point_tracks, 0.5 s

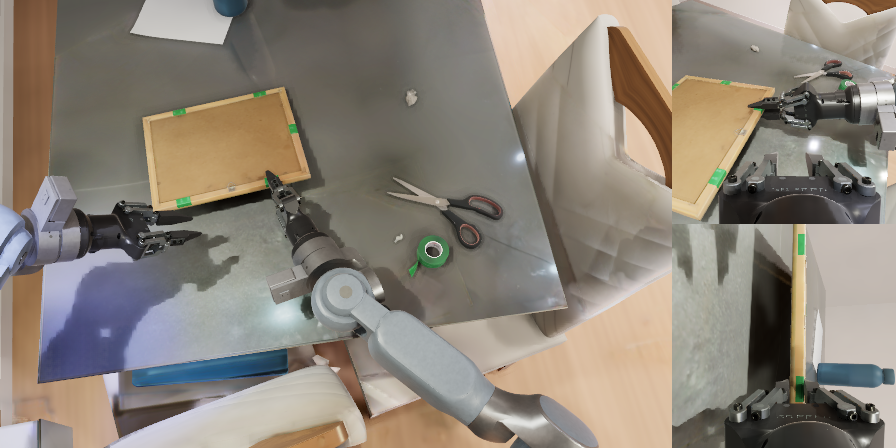R -116 -80 1171, -43 -66 61, -10 -64 -76, 16. L -226 4 1036, 71 -5 70, 51 72 -47, 31. Camera 1110, 0 -37 -93
0: (296.9, 224.0, 1.098)
1: (272.0, 185.7, 1.185)
2: (268.3, 171.5, 1.158)
10: (117.9, 231.1, 0.952)
11: (197.4, 238.7, 1.024)
12: (183.9, 215.0, 1.048)

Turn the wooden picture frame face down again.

0: (300.7, 213.4, 1.077)
1: (270.9, 167.8, 1.148)
2: (272.9, 159.2, 1.134)
10: (118.1, 231.0, 0.952)
11: (197.6, 238.8, 1.024)
12: (184.1, 214.8, 1.048)
